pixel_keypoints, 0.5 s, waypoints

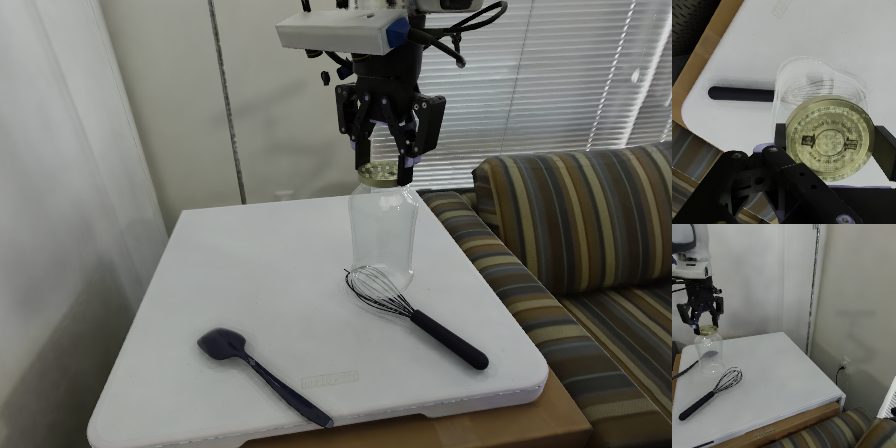R 58 -65 474, 3 87 49, -68 -35 65, 65. Camera 433, -3 -87 -50

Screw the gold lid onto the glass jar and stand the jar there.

R516303356535479412499467344
